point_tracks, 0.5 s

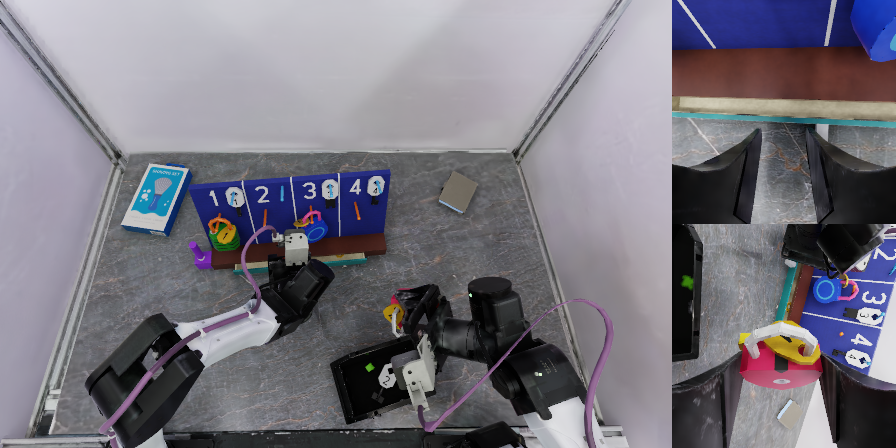R 121 158 676, -76 2 65, -32 -88 -35, 66. L -114 112 897, -22 -44 87, 98 -8 20, 39. Camera 877, 1 -47 -88
0: (471.3, 323.7, 0.597)
1: (410.4, 332.2, 0.691)
2: (397.7, 293.5, 0.661)
10: (293.4, 303.7, 0.792)
11: (299.8, 270.5, 0.903)
12: (274.6, 273.1, 0.891)

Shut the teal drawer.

0: (471.3, 323.7, 0.597)
1: (407.5, 323.1, 0.684)
2: (401.0, 303.1, 0.668)
10: (302.4, 325.6, 0.722)
11: (320.1, 285.7, 0.831)
12: (283.3, 288.9, 0.826)
